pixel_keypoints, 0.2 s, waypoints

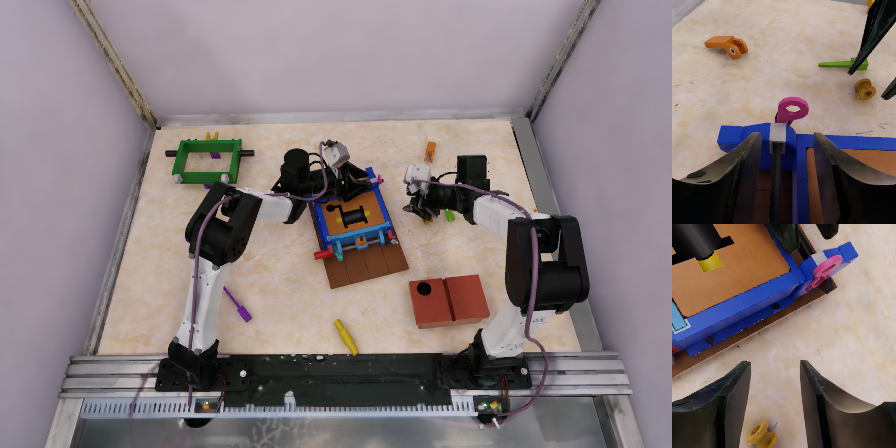R 178 -59 1016, -78 -10 62, 28 -94 20, 36. L 78 -114 1042, 96 -24 13, 27 80 -54, 39. Camera 945, -3 -49 -87

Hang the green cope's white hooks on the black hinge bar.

R617470500568482499574447501 L483443483534443478526412481
